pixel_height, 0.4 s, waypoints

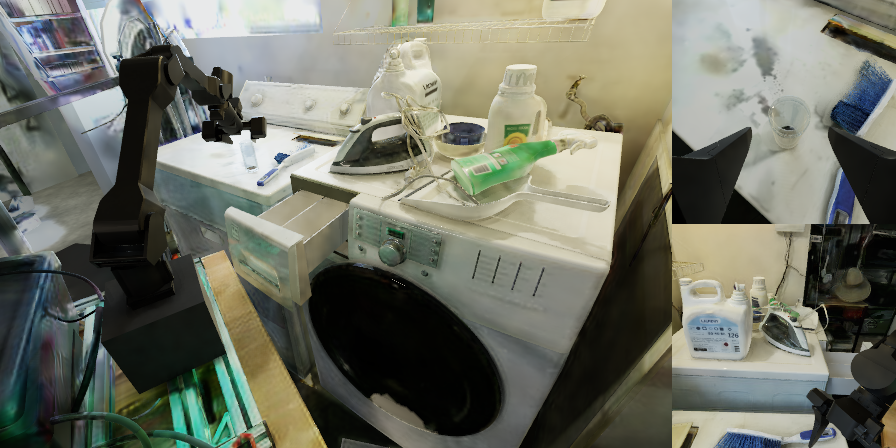R -319 330 1000, 0 74 68, 100 0 0, 70. Camera 358, -4 55 83, 100 7 0

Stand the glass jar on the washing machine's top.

R246145006501500500495
